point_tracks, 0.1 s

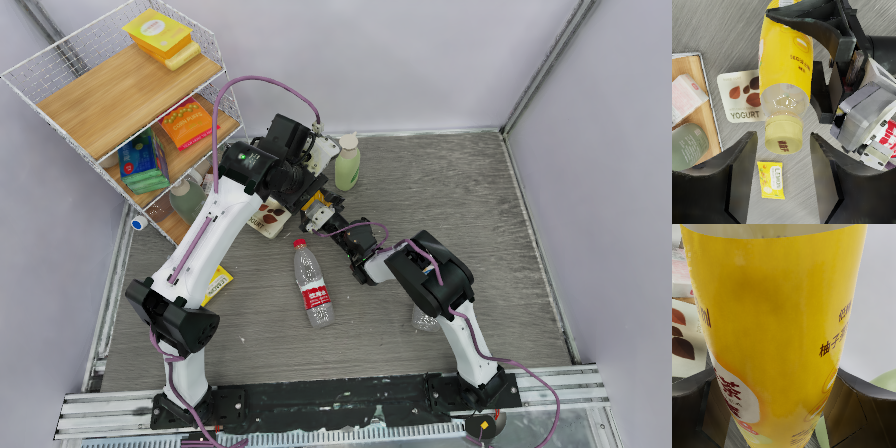R -69 -71 928, -70 -70 17, 67 -72 -19, 59. L -92 -64 784, 22 -3 97, 70 70 -14, 45. Camera 922, 0 -44 -90
0: (342.0, 228.9, 0.908)
1: (299.1, 207.3, 0.936)
2: (319.5, 184.7, 0.921)
10: (271.5, 191.1, 0.667)
11: (303.8, 204.9, 0.779)
12: (283.2, 184.3, 0.788)

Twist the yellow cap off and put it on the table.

0: (342.0, 228.9, 0.908)
1: (304.1, 201.7, 0.932)
2: (314.3, 190.4, 0.924)
10: (271.2, 190.9, 0.664)
11: (303.6, 204.5, 0.776)
12: (283.1, 184.0, 0.785)
